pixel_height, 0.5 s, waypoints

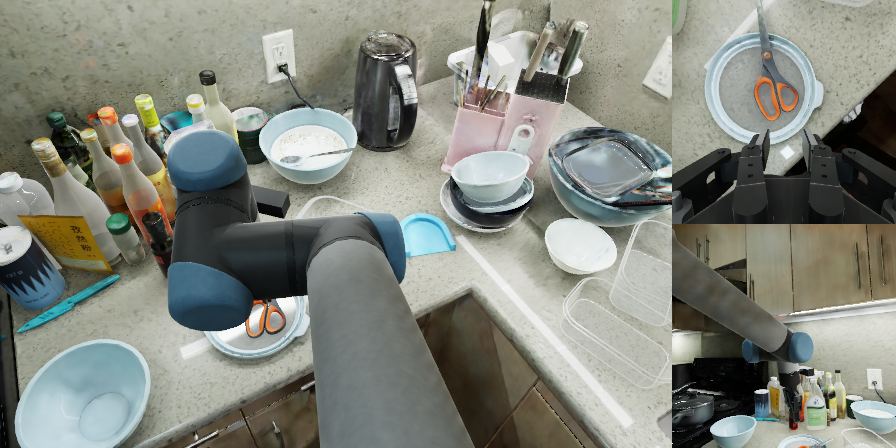R -124 604 392, 3 99 10, 96 0 -29, 31. Camera 766, 0 76 66, 100 0 0

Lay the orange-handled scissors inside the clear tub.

R266274071502491500499
